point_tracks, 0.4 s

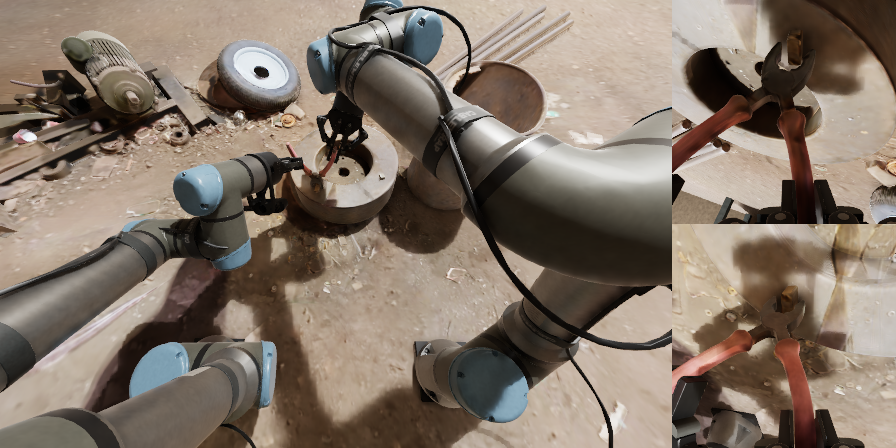R -8 -175 624, -31 78 54, 95 25 19, 16. L -108 -167 642, 37 -36 86, -92 1 40, 14. Camera 747, -2 -43 -90
0: (348.7, 108.6, 0.559)
1: (326.4, 154.6, 0.621)
2: (339.6, 158.8, 0.627)
10: (268.5, 169.0, 0.539)
11: (290.4, 162.2, 0.649)
12: (301.2, 160.8, 0.635)

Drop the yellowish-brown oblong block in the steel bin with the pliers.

0: (343.4, 106.4, 0.556)
1: (323.8, 153.8, 0.620)
2: (337.3, 157.5, 0.625)
10: (272.8, 168.3, 0.535)
11: (294.4, 161.5, 0.643)
12: (301.1, 161.0, 0.636)
